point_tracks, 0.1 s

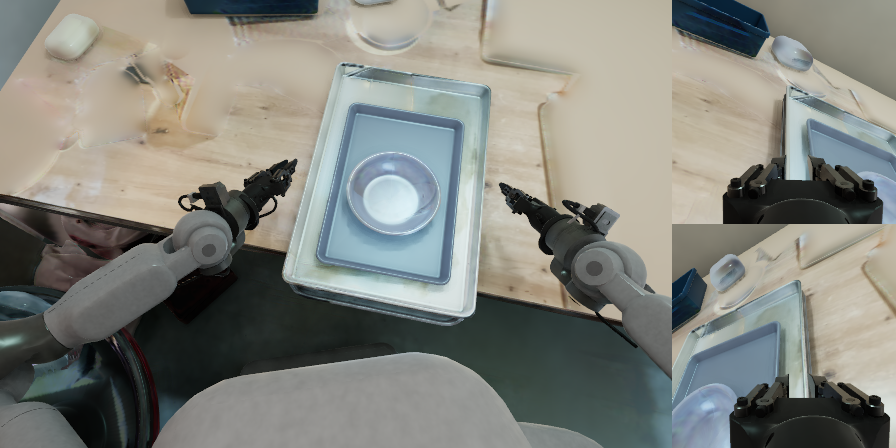R 362 -77 901, -18 -50 84, 86 33 38, 24. L -100 -132 911, 41 -58 70, 86 0 -51, 26. Camera 926, 0 -39 -92
0: (539.5, 215.2, 0.800)
1: (499.1, 183.9, 0.893)
2: (513.9, 191.5, 0.909)
10: (259.6, 192.2, 0.826)
11: (298.4, 161.8, 0.899)
12: (281.1, 163.5, 0.922)

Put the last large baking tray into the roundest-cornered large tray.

0: (552.5, 218.4, 0.779)
1: (510.9, 185.7, 0.873)
2: (526.0, 193.8, 0.889)
10: (251.2, 194.6, 0.814)
11: (290.4, 164.4, 0.890)
12: (273.1, 166.2, 0.912)
